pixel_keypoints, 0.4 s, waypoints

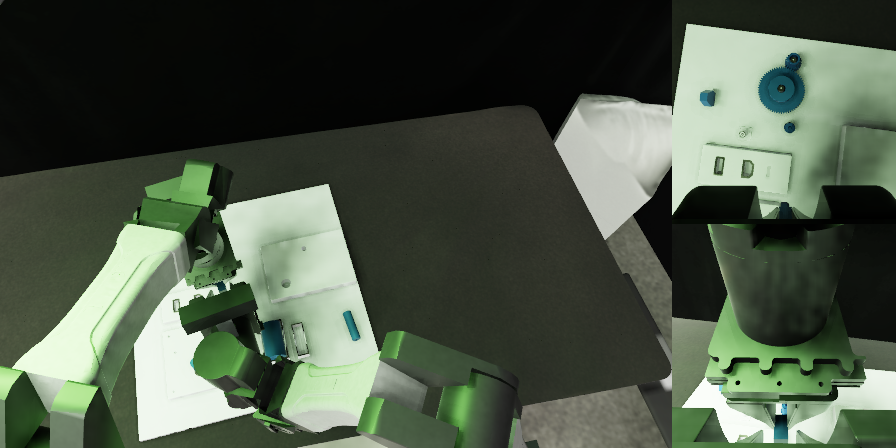R -174 108 794, -36 -71 61, 93 -32 18, 28. L -182 89 797, -13 17 98, 93 -32 18, 9. Camera 827, 0 -51 -86

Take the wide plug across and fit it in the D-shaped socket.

R418733459381636464412618465 L376577500390581499378589501
